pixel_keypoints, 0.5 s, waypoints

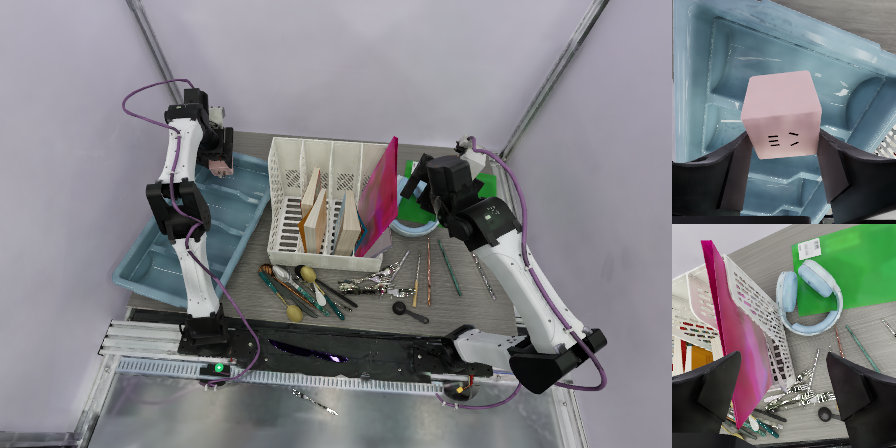R 212 -72 801, 10 -44 89, 91 41 10, 90. L -353 -184 1059, 0 14 99, 100 -2 1, 62. Camera 978, 2 -51 -86

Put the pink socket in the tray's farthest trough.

R600485500 L377394545403420535383414542
